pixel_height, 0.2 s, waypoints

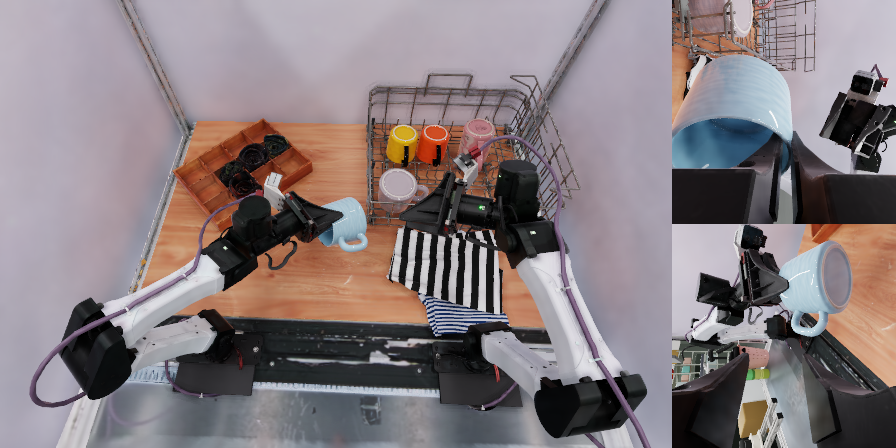R 139 614 389, -89 24 38, 36 90 26, 49. L -5 671 433, 76 16 62, 22 -98 -1, 7. Camera 928, -1 85 52, 100 1 0

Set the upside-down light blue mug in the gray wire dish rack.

R410210323501509503499 L337204312516505485493
